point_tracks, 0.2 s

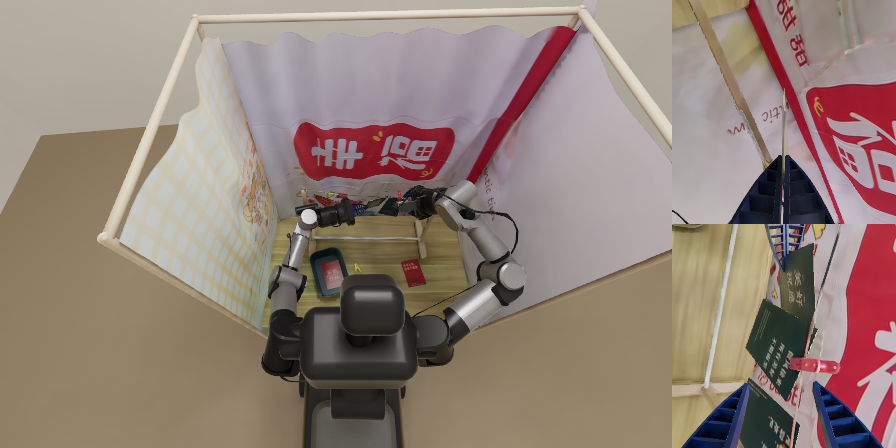R 282 -81 1162, -30 -3 95, -20 -98 -9, 49. L 132 -75 1312, 92 -23 33, -29 -94 15, 2. Camera 1456, -2 -47 -88
0: (425.3, 202.1, 1.048)
1: (408.9, 212.0, 1.165)
2: (405.8, 194.8, 1.159)
10: (341.0, 213.2, 1.273)
11: (364.8, 205.0, 1.314)
12: (366.2, 209.5, 1.310)

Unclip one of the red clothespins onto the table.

0: (425.0, 192.3, 1.036)
1: (408.2, 203.2, 1.154)
2: (405.2, 185.4, 1.147)
10: (341.0, 213.2, 1.273)
11: (364.8, 205.1, 1.313)
12: (366.2, 209.4, 1.310)
